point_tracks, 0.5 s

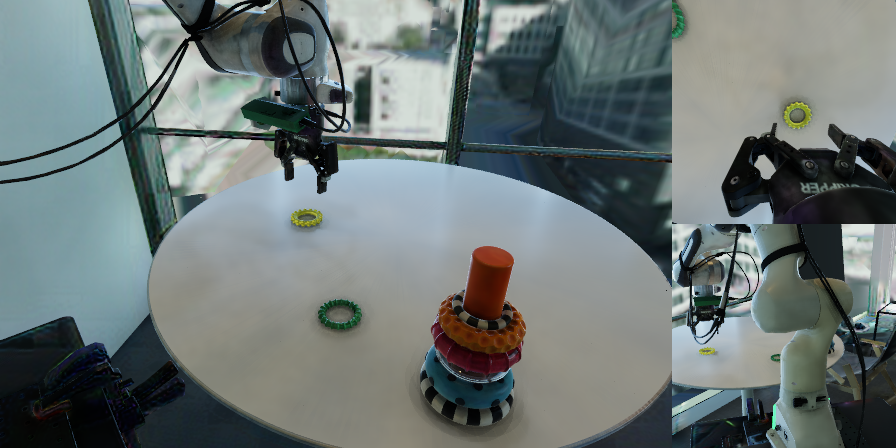R -62 -76 856, -3 88 47, -76 -33 57, 88. Camera 417, 0 -88 -47
0: (304.9, 127.9, 0.799)
1: (324.8, 194.2, 0.825)
2: (286.7, 179.5, 0.886)

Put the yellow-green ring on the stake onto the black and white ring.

0: (305.1, 140.7, 0.819)
1: (325.9, 204.8, 0.844)
2: (289.3, 190.2, 0.907)
